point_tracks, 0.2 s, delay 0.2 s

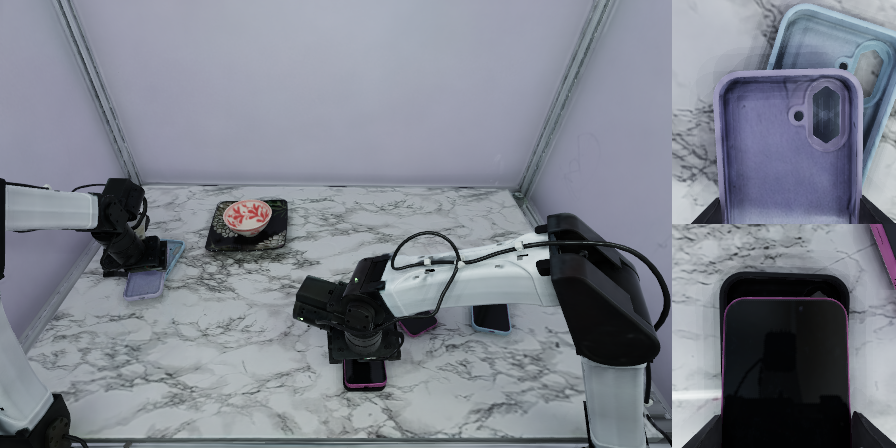R 49 227 677, 6 51 86, 100 -7 -3, 71. L -421 100 825, -9 49 87, 98 -11 17, 74. Camera 645, 1 -76 -65
0: (363.3, 331.6, 0.574)
1: (338.1, 350.1, 0.679)
2: (388.4, 347.2, 0.676)
10: (124.4, 245.2, 0.721)
11: (168.6, 266.3, 0.833)
12: (123.1, 272.1, 0.817)

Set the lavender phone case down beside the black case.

0: (364.6, 328.1, 0.582)
1: (340.4, 344.6, 0.687)
2: (384.5, 342.7, 0.686)
10: (122.8, 242.0, 0.715)
11: (165.3, 263.2, 0.827)
12: (124.5, 268.4, 0.813)
